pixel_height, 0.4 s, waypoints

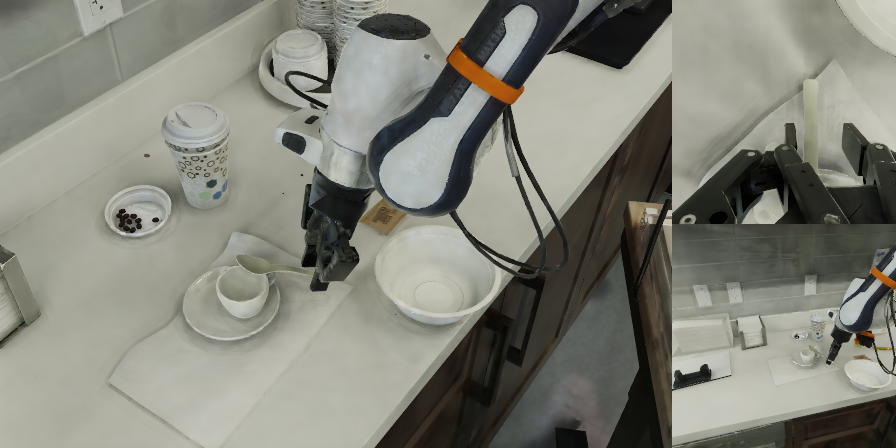R -26 717 645, -25 97 -7, 30 0 -96, 36. Camera 754, 0 70 71, 100 0 0

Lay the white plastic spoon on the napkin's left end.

R308274030500500500464
